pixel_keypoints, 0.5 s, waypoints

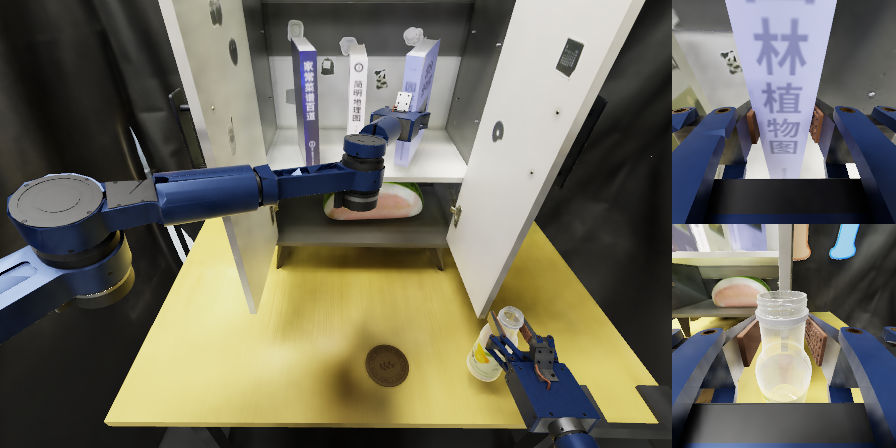R 309 175 580, 3 -52 85, 100 1 -2, 39. L 170 -252 731, 39 -42 82, 92 26 -31, 34. Base. Camera 730, 0 -77 -64

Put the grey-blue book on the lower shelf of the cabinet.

R703737500654643500683644500 L562353505579341512569338498 B500500500
